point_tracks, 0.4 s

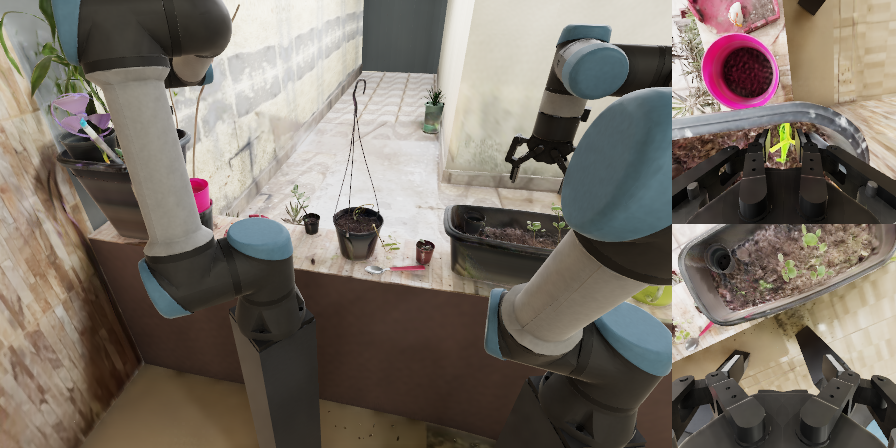R 433 -84 784, 0 85 53, 80 32 -51, 85. L -553 -191 1069, -8 86 51, -34 46 -82, 30. Camera 712, 0 -84 -55
0: (554.5, 129.9, 0.720)
1: (511.5, 178.6, 0.811)
2: (564.3, 191.4, 0.757)
10: (139.7, 117.8, 1.008)
11: (141.0, 161.6, 1.048)
12: (154.1, 156.3, 1.089)

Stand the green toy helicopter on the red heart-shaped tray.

10: (139.8, 122.9, 1.011)
11: (140.7, 166.3, 1.051)
12: (153.8, 161.0, 1.092)
